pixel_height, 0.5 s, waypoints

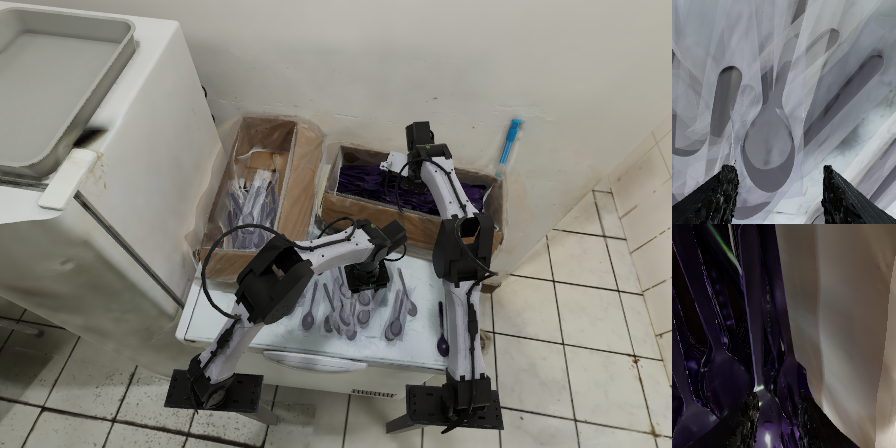R 248 853 674, 17 88 45, 36 -48 80, 23. L 93 924 358, 7 99 -10, 98 -5 18, 43. Camera 984, 1 86 52, 100 -1 0

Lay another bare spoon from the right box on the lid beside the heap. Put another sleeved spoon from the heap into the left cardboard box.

R417181111498501498501 L366294047497499502500
